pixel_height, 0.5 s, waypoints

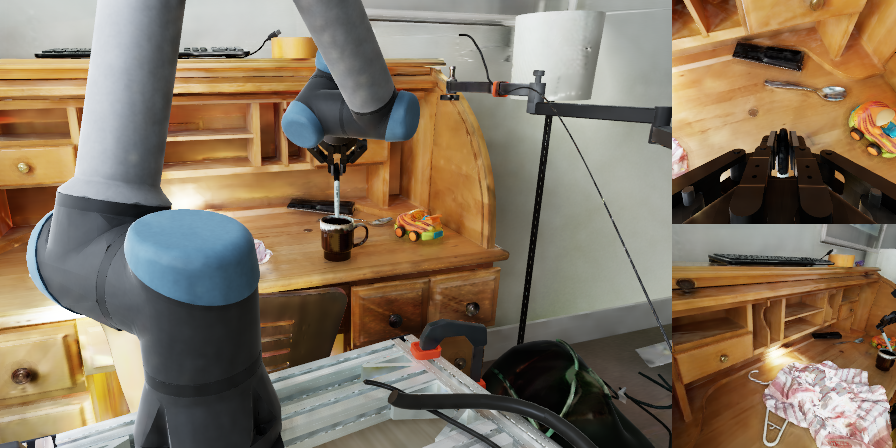R 2 211 1081, -1 79 62, 100 1 0, 12. Camera 400, 0 30 95, 100 0 0

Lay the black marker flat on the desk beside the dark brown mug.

R317170181470504501488
